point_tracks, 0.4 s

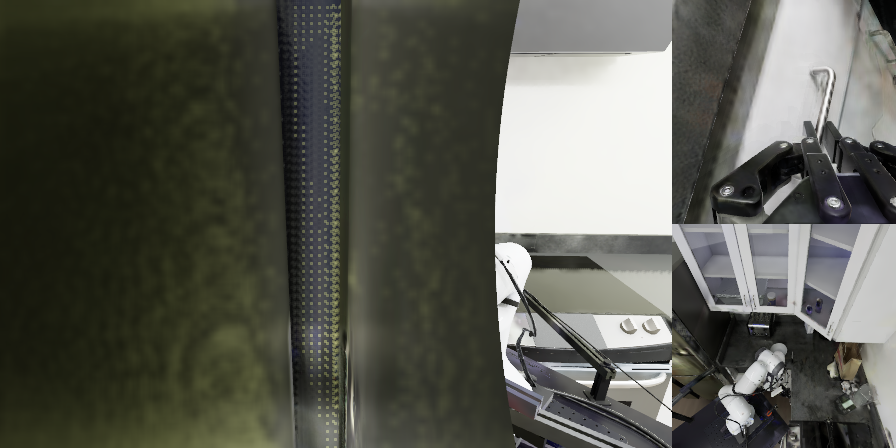R 186 469 1401, 48 29 83, 21 88 -43, 15. Camera 785, 0 -94 -34
0: (374.6, 354.0, 1.301)
1: (386.5, 349.5, 1.408)
2: (389.1, 359.4, 1.393)

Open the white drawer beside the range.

0: (375.1, 356.0, 1.274)
1: (387.9, 358.1, 1.373)
2: (389.5, 363.8, 1.362)
